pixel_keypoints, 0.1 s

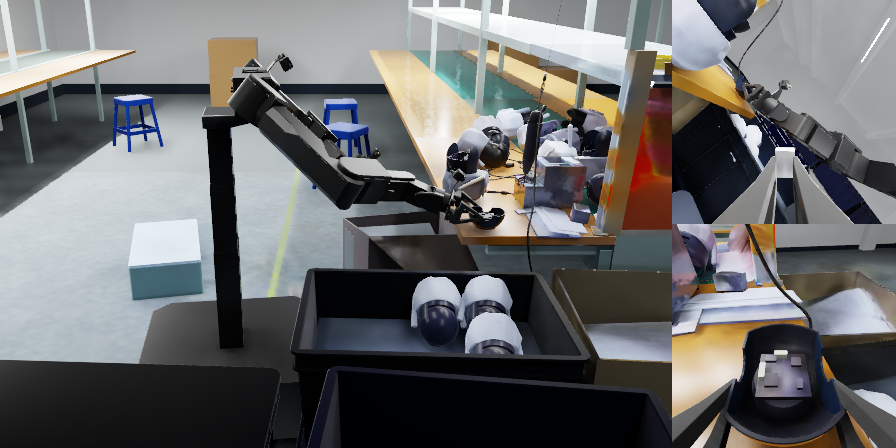R 407 -30 1870, 95 31 -8, -20 34 -92, 70. L 137 -178 2176, 58 4 -81, -56 -71 -43, 12. Base. Camera 658, 0 -94 -34

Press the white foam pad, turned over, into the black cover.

R601465500641476502641493498 L519422500539417501542423499
